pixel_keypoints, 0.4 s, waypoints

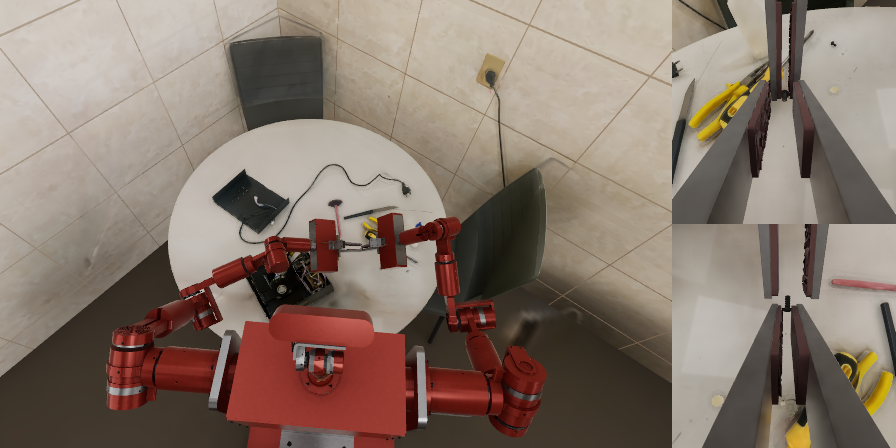R 99 81 1275, -54 21 82, -5 -98 21, 5. L 71 79 1266, 84 7 54, 5 97 -22, 13. Camera 1225, 3 -51 -86

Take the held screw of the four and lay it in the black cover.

R553527500530540501529533499 L493534502524542502523531501
